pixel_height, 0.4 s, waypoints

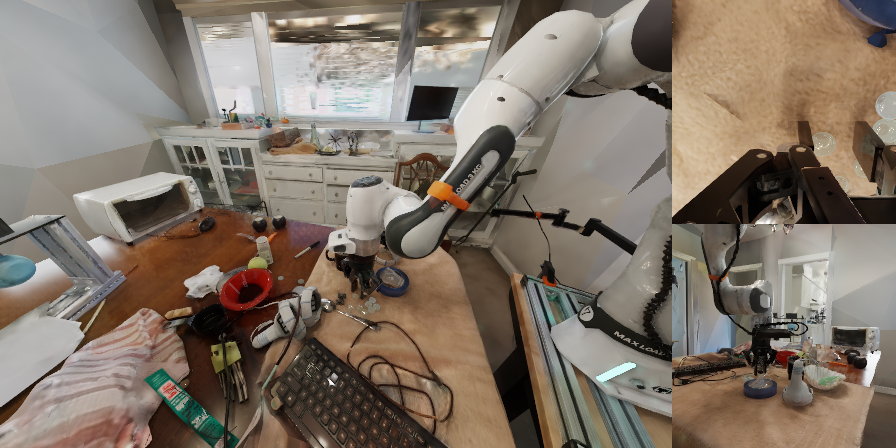R 69 485 403, 0 100 -2, 68 -2 -73, 29. Camera 518, 0 52 85, 100 0 0

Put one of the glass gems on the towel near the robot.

R357293024502500500499
